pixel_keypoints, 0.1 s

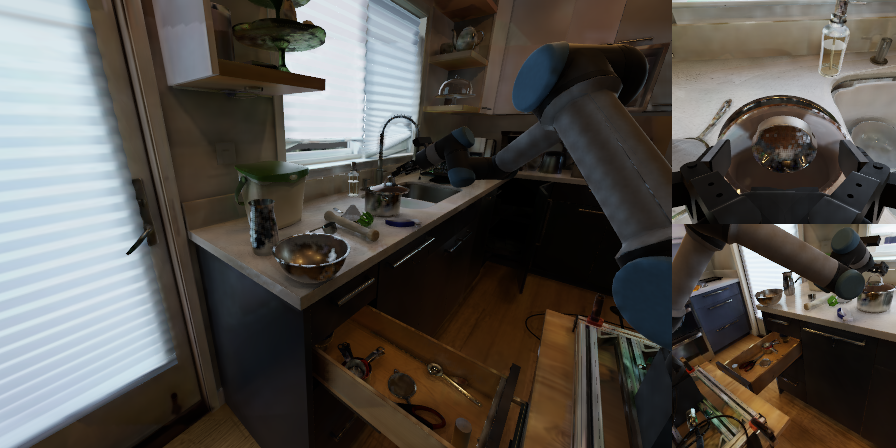R 267 -210 1122, -58 28 77, 74 -22 64, 85. Camera 367, 1 -94 -34

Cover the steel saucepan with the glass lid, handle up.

R583408512
